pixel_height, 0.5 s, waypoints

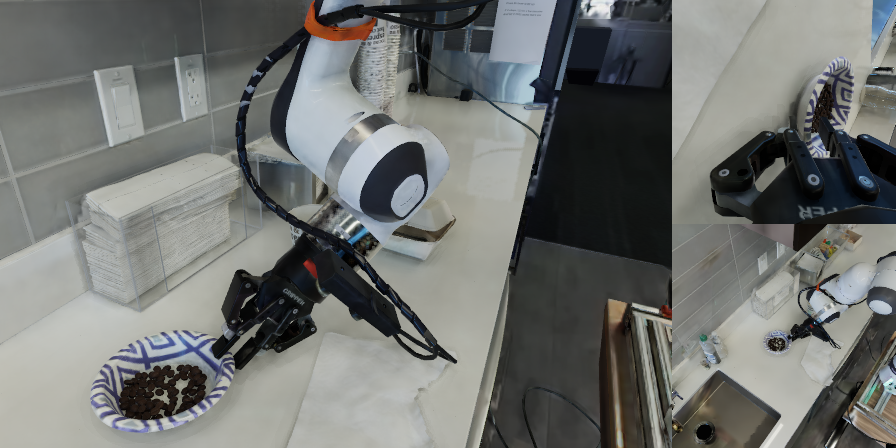R -116 396 421, -67 67 -33, -60 -75 -29, 31. Camera 435, 1 46 89, 100 -2 0

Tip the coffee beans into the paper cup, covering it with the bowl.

R218361029500499501494
